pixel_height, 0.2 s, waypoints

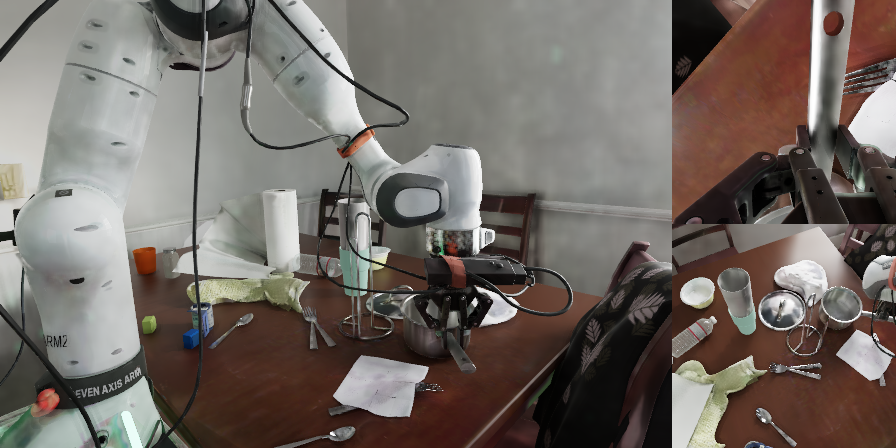R 193 363 660, 2 100 1, -100 2 4, 26. Camera 443, -1 21 98, 100 4 0

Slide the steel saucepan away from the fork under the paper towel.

R456341081498503503515
